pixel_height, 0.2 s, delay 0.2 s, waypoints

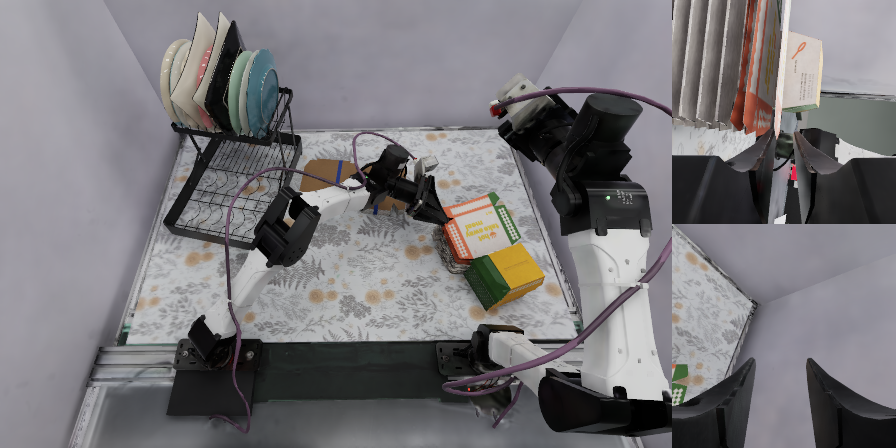R 344 426 469, -3 23 97, 60 -77 20, 39. L 252 721 447, 93 23 -28, 18 -97 -19, 15. Camera 849, -2 86 52, 100 2 0

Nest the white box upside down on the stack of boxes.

R535119423500500499499 L418202174504501496534
